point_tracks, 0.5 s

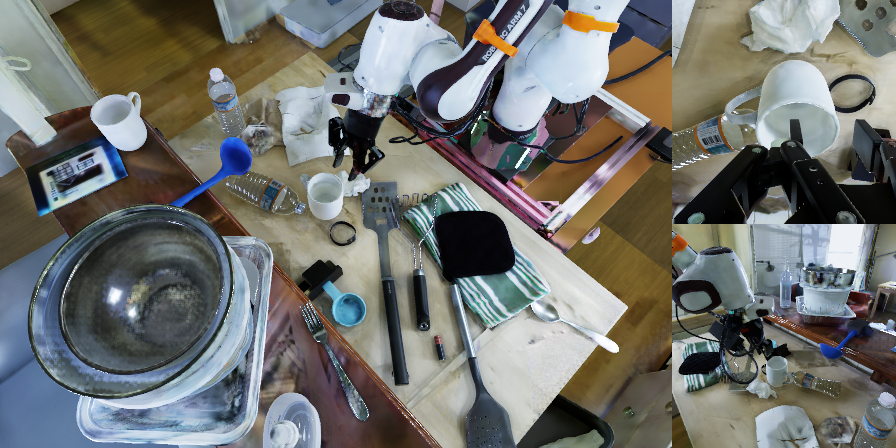R 20 -118 921, -25 63 74, 68 65 -33, 44. Camera 917, 0 -45 -89
0: (361.6, 124.3, 0.832)
1: (335.1, 160.1, 0.931)
2: (355.7, 178.3, 0.910)

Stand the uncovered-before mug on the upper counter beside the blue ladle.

0: (357.7, 142.5, 0.836)
1: (331.3, 176.3, 0.934)
2: (351.9, 194.7, 0.914)
